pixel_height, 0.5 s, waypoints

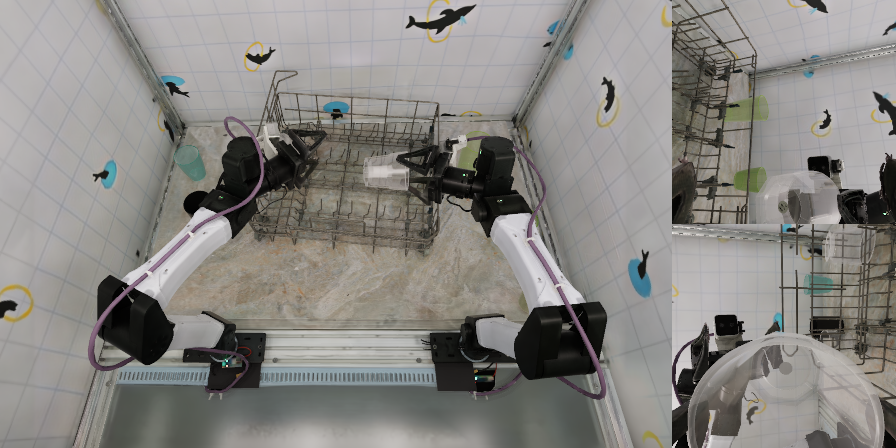R 123 649 489, -89 19 41, 20 98 -2, 82. L -66 626 534, 74 17 65, 26 -96 -5, 95. Camera 954, -3 87 49, 100 4 0

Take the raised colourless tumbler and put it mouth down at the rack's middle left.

R391151323486520528458 L337161322495510468501
